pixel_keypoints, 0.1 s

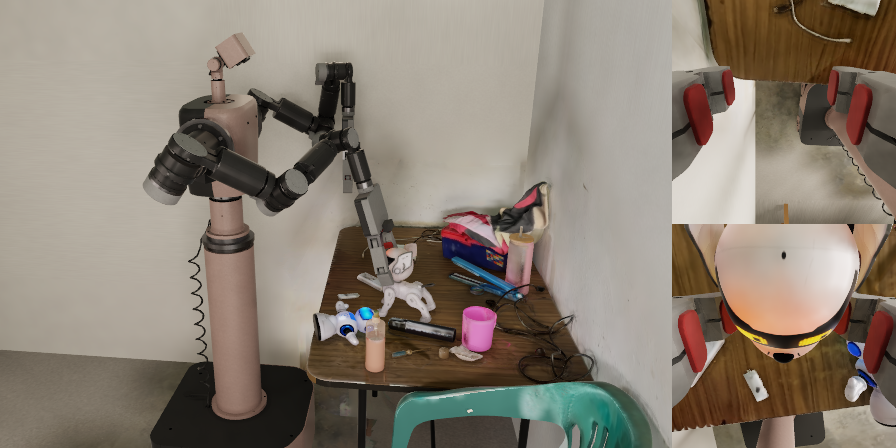R 161 148 1798, 29 92 27, -30 36 -89, 75. L 45 -140 2297, 0 94 33, -7 33 -94, 104. Camera 875, 0 -94 -34

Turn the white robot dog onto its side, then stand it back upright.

R544520500557571488554582512 L512396501511452499513436503
